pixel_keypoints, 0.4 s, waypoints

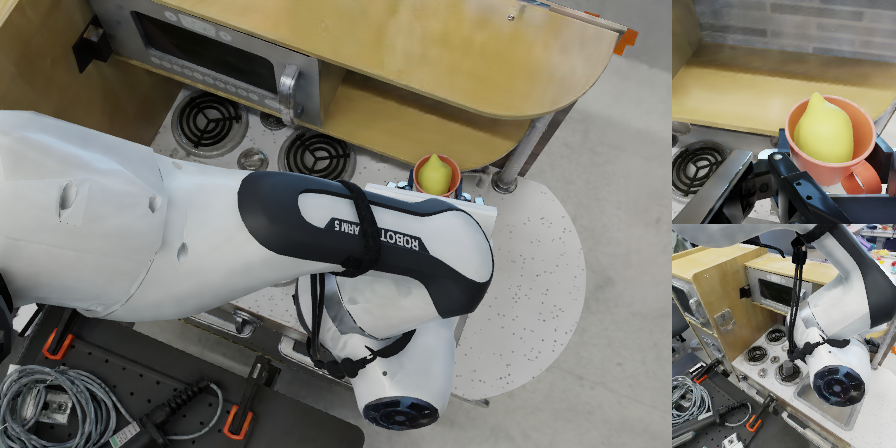R 124 -52 862, 19 -66 72, 98 18 -10, 56. Camera 1081, 0 -34 -94

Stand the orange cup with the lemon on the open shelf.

R582471510580376506607385511
